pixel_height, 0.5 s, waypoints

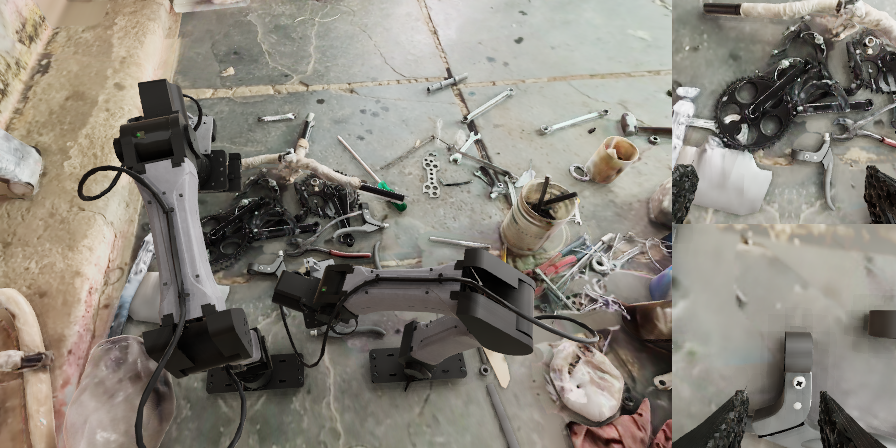R -15 825 298, -5 95 31, 97 -2 23, 43. L -229 567 446, -5 88 47, 100 1 8, 94. Camera 880, 0 85 53, 100 -1 0

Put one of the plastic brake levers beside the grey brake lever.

R332312061495503496502 L209181313
